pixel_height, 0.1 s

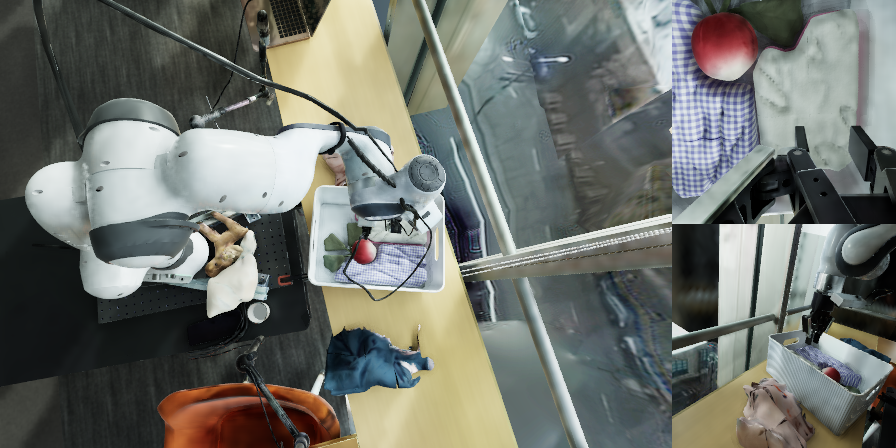R 157 880 214, 0 100 4, 12 -4 99, 36. Camera 1075, 0 98 20, 100 0 0

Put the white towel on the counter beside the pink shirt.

R388218150497496500501
